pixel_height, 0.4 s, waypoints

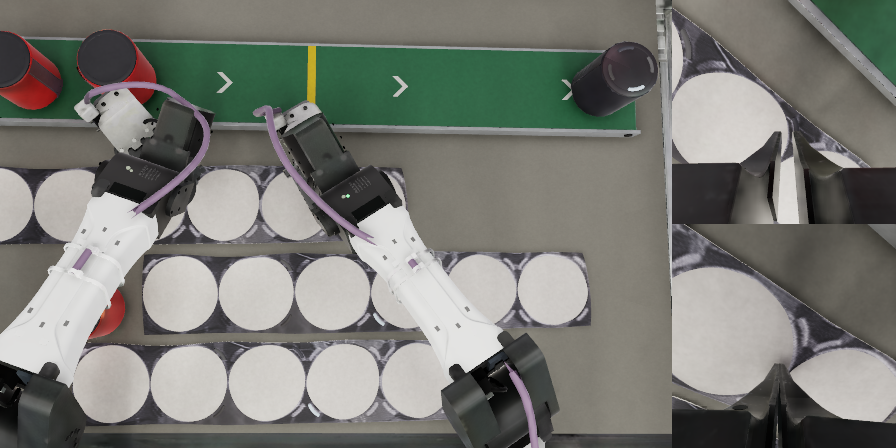R 16 860 127, -18 94 29, 86 1 51, 0. L -215 841 157, -36 85 38, 75 2 66, 11. Camera 878, 3 99 10, 100 -3 0

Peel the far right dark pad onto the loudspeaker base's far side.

R329200004498499499500 L172170033505496503499
